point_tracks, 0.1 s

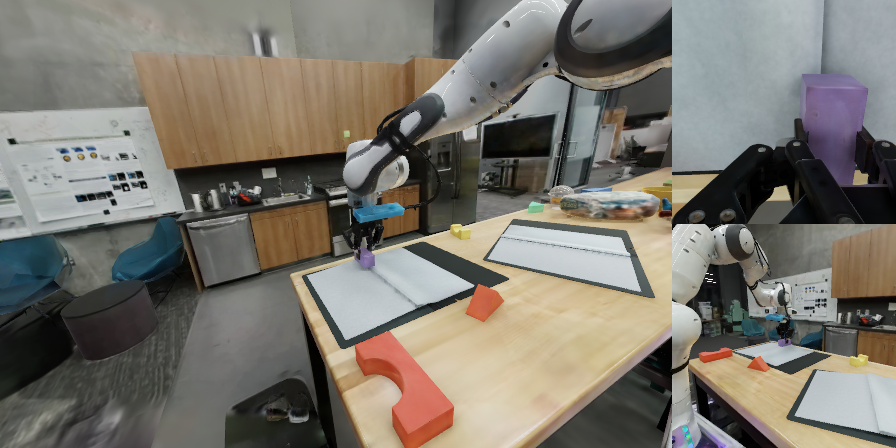R 89 98 736, 7 95 30, -93 17 -33, 31. Camera 369, -10 -95 -30
0: (362.7, 218.7, 0.699)
1: (370.8, 252.8, 0.744)
2: (356.7, 256.2, 0.727)

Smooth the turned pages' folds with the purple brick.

0: (356.2, 217.1, 0.743)
1: (361.1, 250.2, 0.783)
2: (355.8, 251.6, 0.776)
